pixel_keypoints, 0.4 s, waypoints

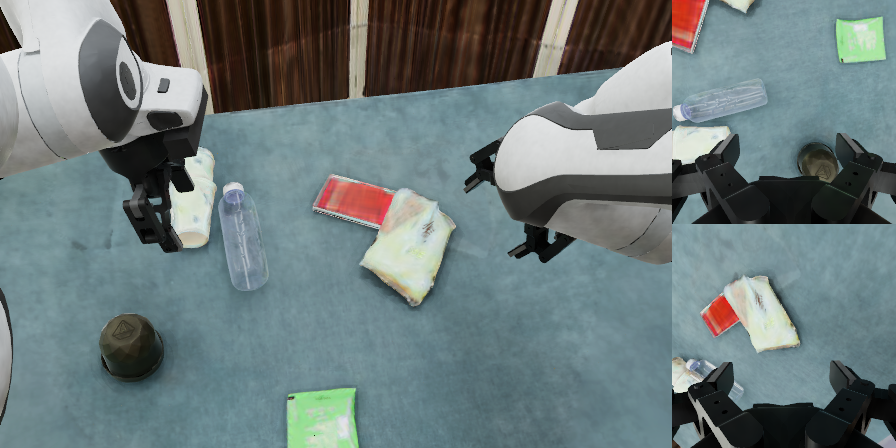R 189 -7 869, -33 35 87, 55 83 -13, 85. L -184 -10 852, 21 63 75, -2 77 -64, 85. Camera 887, 0 -62 -79

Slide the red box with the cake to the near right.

R703464627609461583658545622 L375341660405484640425401630
